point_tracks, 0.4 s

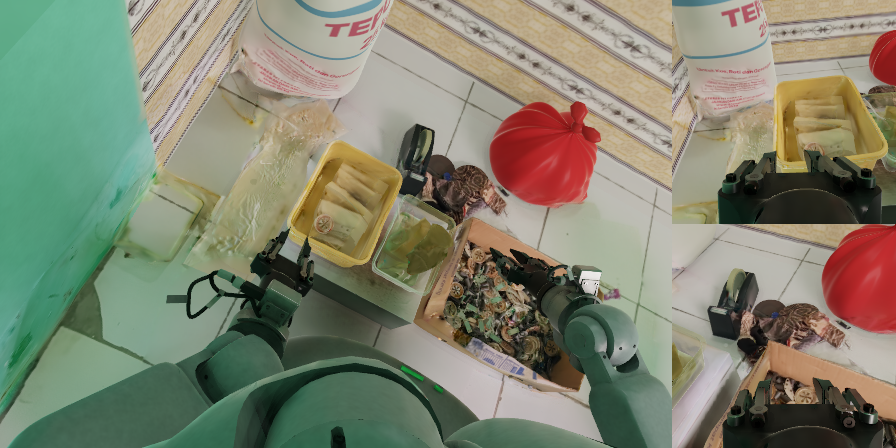R 340 56 1025, -20 -39 90, 97 7 25, 45. L -63 20 816, 15 -52 84, 86 49 16, 30. Camera 1034, 26 -30 -92
0: (535.9, 280.3, 0.917)
1: (488.7, 250.6, 1.017)
2: (517.1, 252.5, 1.033)
10: (279.0, 282.5, 0.715)
11: (310.3, 243.8, 0.820)
12: (283.5, 228.9, 0.812)

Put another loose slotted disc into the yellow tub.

0: (522.1, 277.1, 0.963)
1: (481.6, 250.4, 1.069)
2: (509.0, 256.6, 1.083)
10: (279.0, 282.4, 0.715)
11: (310.5, 243.9, 0.820)
12: (283.3, 228.7, 0.812)
